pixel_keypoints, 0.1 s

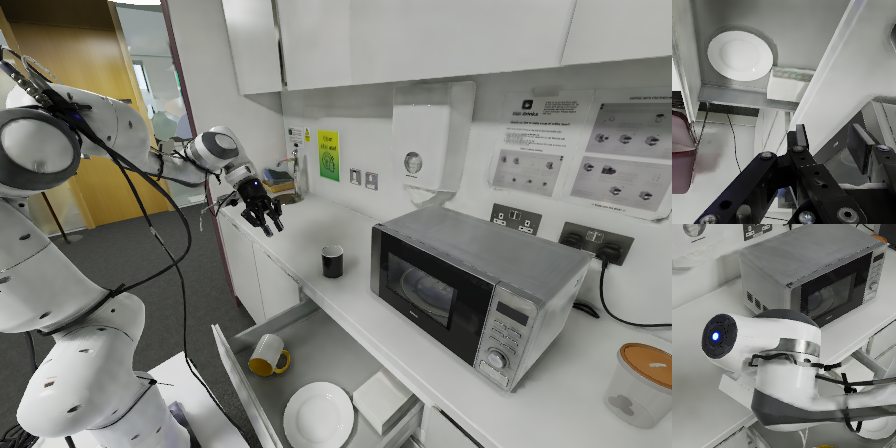R -187 20 831, 50 87 0, 62 -35 70, 37. Camera 593, -3 -91 -42

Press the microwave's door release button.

R431463461446519487450516458
